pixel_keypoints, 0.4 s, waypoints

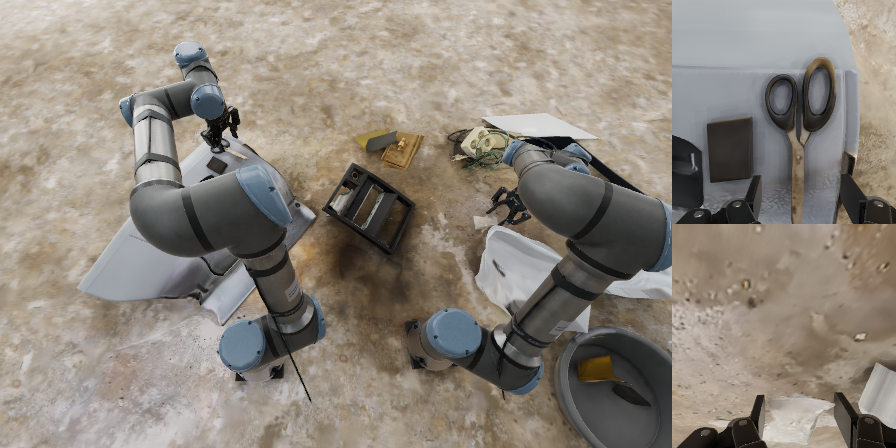R 566 -19 1135, -51 62 60, 38 79 -49, 57. L -354 -268 1046, 1 47 88, 52 -75 40, 64. Camera 1047, 0 -47 -88

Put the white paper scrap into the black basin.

R687456497655485489661497507 L381337500403366502384393498
